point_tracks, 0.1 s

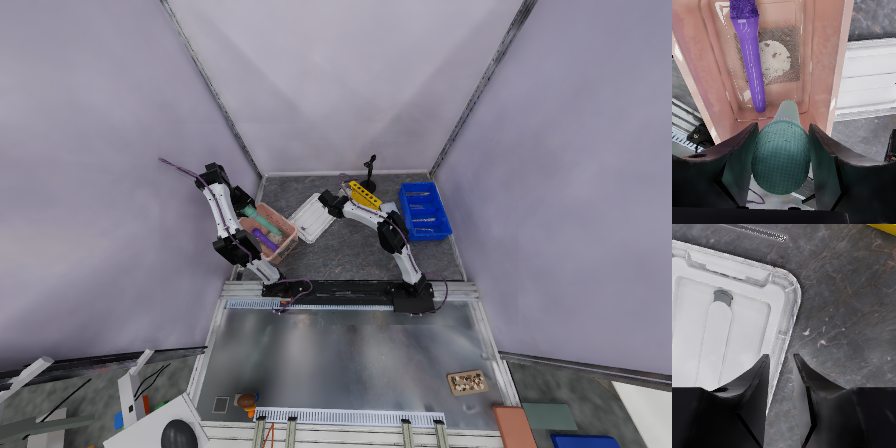R 0 -69 1024, 9 -21 97, 91 42 0, 22. L -389 -59 844, -3 25 97, 65 -73 21, 45. Camera 955, -4 -49 -87
0: (333.8, 214.9, 0.908)
1: (332.5, 209.7, 1.024)
2: (339.5, 212.9, 1.025)
10: (236.7, 201.1, 0.728)
11: (254.8, 205.8, 0.851)
12: (244.1, 216.1, 0.838)

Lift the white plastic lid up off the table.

0: (327.4, 218.7, 0.907)
1: (329.0, 214.6, 1.026)
2: (335.4, 218.8, 1.023)
10: (245.5, 203.3, 0.787)
11: (259.1, 215.4, 0.898)
12: (255.9, 218.3, 0.892)
